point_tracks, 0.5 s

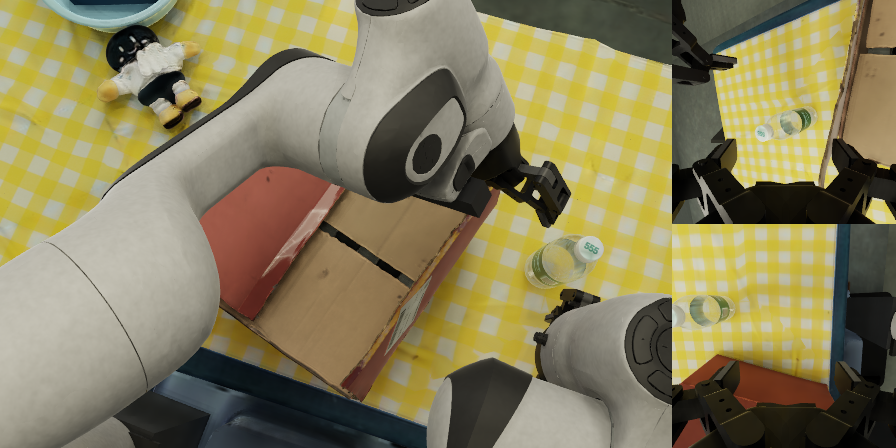R 226 150 779, 2 21 98, -34 92 -19, 85. L 190 -20 780, 44 48 76, -74 -29 61, 85. Camera 1102, 0 -20 -98
0: (577.5, 358.7, 0.661)
1: (556.7, 315.6, 0.789)
2: (529.3, 407.7, 0.769)
10: (479.1, 143.7, 0.688)
11: (469.2, 193.0, 0.812)
12: (554.9, 219.1, 0.748)

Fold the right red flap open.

10: (514.5, 162.7, 0.684)
11: (494.6, 207.5, 0.808)
12: (584.1, 235.7, 0.748)
